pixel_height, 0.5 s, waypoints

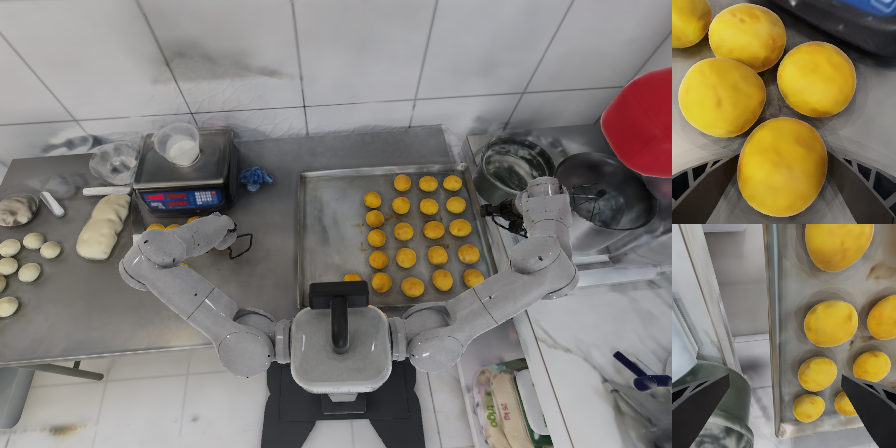R 521 1066 629, -15 93 33, -99 -15 -4, 89. L -470 1183 599, -32 88 34, 72 0 69, 81. Camera 1200, -2 87 49, 100 2 0

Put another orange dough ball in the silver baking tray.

R494213134500499501501 L219239018500500500482
